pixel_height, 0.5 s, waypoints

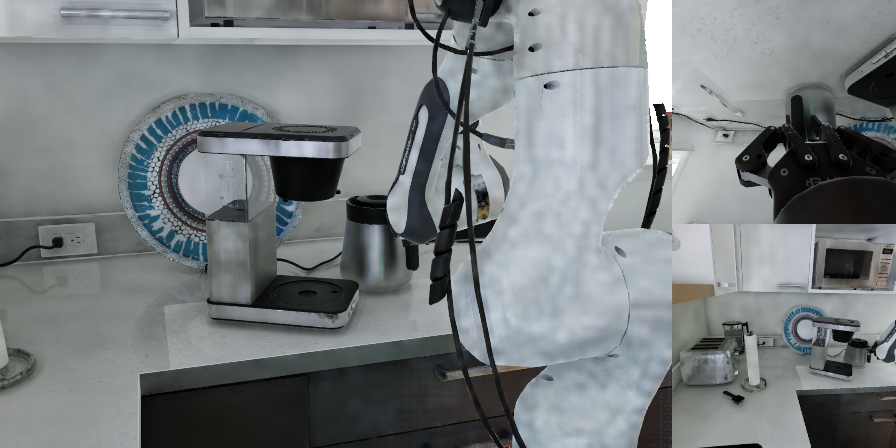R 155 338 1187, -7 73 68, -99 5 -15, 39. Camera 464, 0 25 97, 100 0 0

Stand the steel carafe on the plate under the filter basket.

R414249099500500500501
